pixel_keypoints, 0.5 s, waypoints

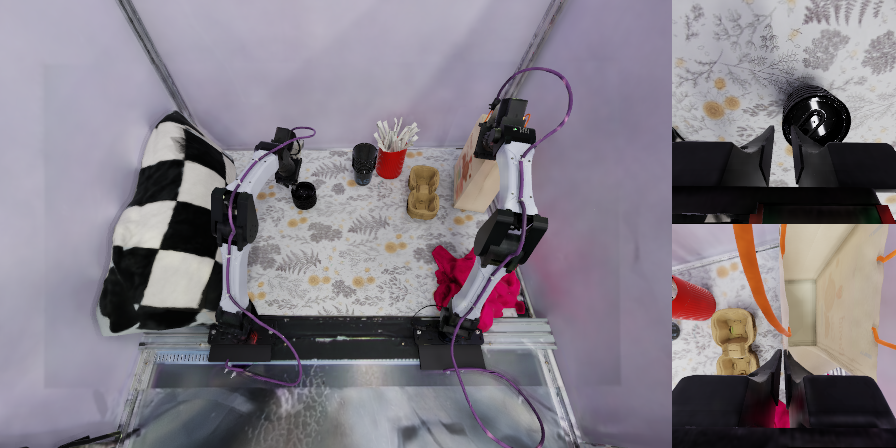R 447 -218 934, 18 -23 95, 97 19 -14, 2. L -161 -144 1097, 11 10 99, 97 19 -12, 22. Camera 957, -2 -51 -86

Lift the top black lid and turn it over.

R655393485642390485646391486 L447430506460445505452443505
